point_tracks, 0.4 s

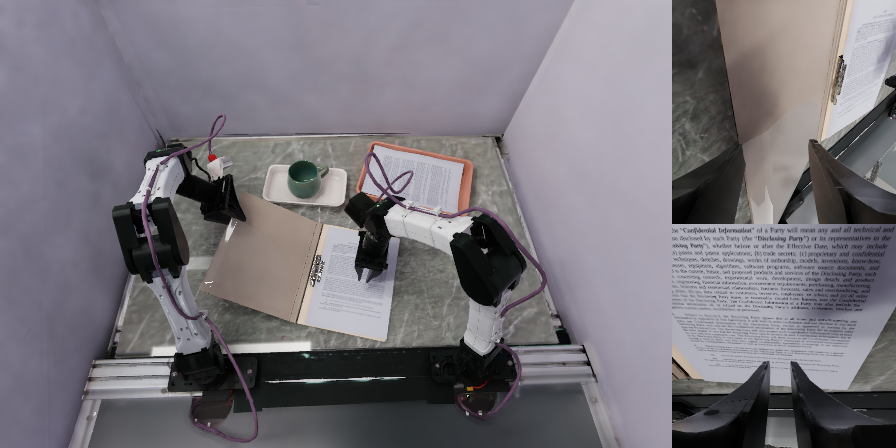R 75 133 983, -12 54 84, 97 23 -2, 18. L -266 -18 1002, 64 30 71, 77 -22 -60, 50. Camera 957, 1 -53 -85
0: (373.8, 253.1, 0.882)
1: (357.6, 273.1, 0.983)
2: (371.8, 276.5, 0.982)
10: (195.5, 201.9, 0.917)
11: (244.4, 214.1, 0.981)
12: (228.3, 220.2, 1.023)

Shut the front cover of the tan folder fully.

0: (376.4, 251.3, 0.870)
1: (360.5, 271.5, 0.972)
2: (374.7, 274.8, 0.971)
10: (196.7, 200.8, 0.904)
11: (246.5, 213.0, 0.967)
12: (230.5, 219.1, 1.010)
